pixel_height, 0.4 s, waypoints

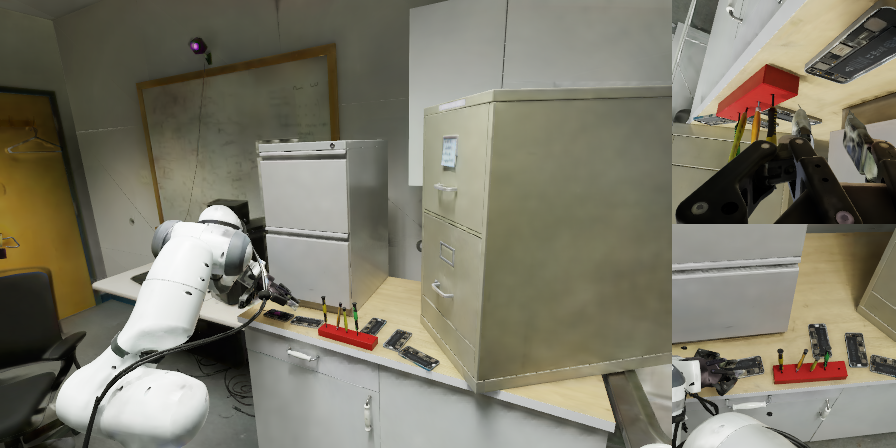R -172 584 1161, 79 60 -7, 1 10 100, 34. Camera 669, -1 23 97, 100 4 0

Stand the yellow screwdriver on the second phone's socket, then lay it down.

R311316077504466443499
